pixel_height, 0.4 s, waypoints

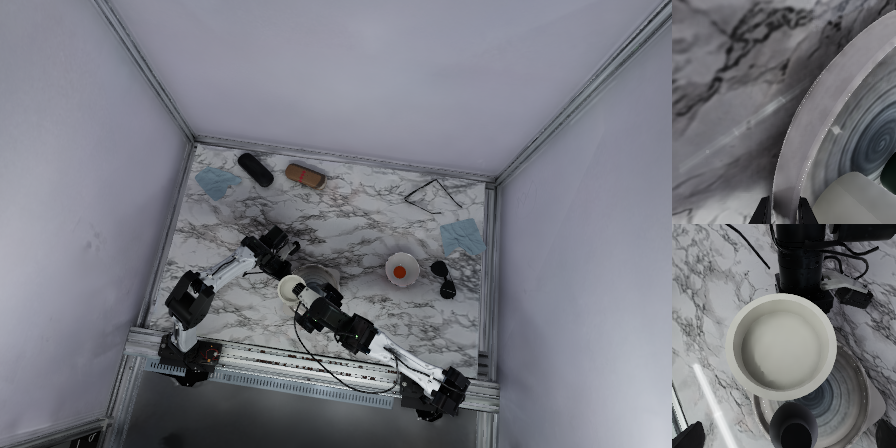R -68 1221 143, -54 72 44, 64 1 77, 94. L -155 1411 246, 41 87 -27, 75 -49 -44, 16. Camera 1439, 1 96 30, 100 -1 0

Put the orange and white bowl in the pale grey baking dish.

R336299195477538505501 L287277028500500500499
